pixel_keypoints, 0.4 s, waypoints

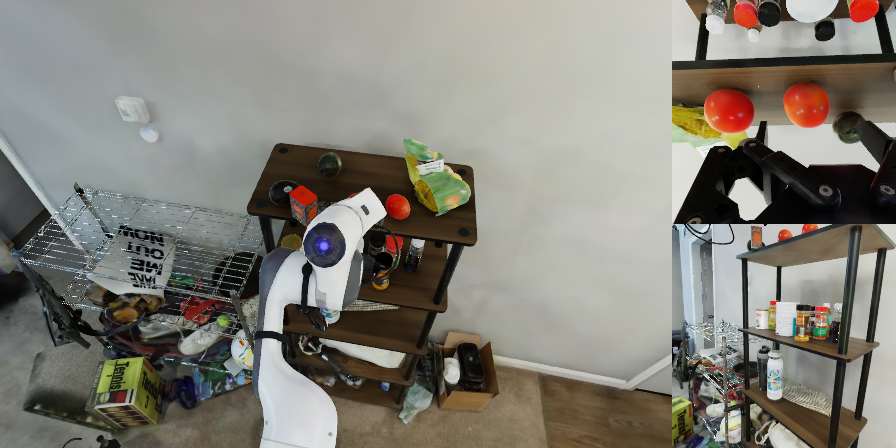R 44 -36 947, 18 -20 96, -97 -18 14, 88. Camera 1469, 0 -65 -76

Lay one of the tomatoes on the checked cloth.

R516485589543478579503467578
